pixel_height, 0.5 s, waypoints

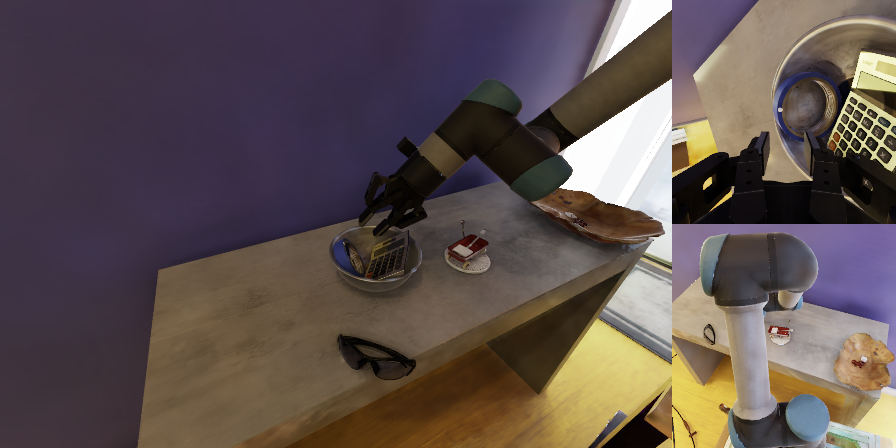R 68 301 476, -63 78 0, 78 63 0, 31. Camera 452, -1 54 84, 100 2 0

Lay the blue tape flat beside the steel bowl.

R354240103500499537497
